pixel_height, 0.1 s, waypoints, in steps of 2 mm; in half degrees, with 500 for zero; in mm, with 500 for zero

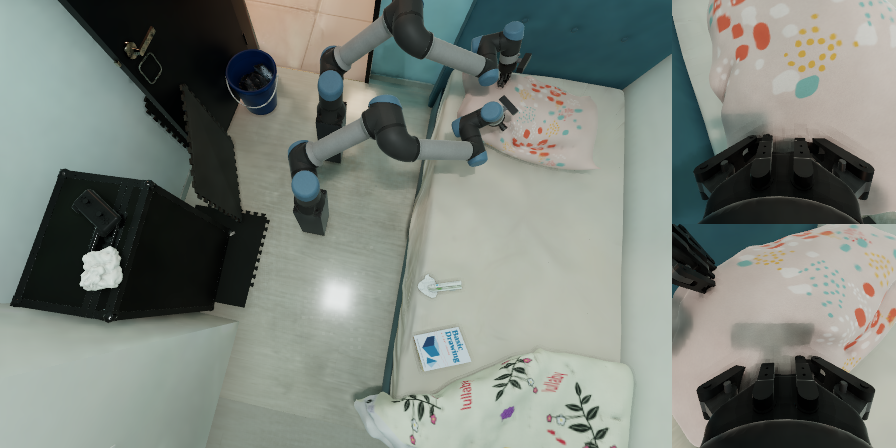R 758 1291 808, 52 79 34, 55 -1 -83, 8. L 813 1291 999, 32 93 -20, -54 1 -84, 16. Camera 1881, 0 97 23, 100 0 0

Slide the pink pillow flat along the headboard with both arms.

R499120293500503501492 L506084295500503501484
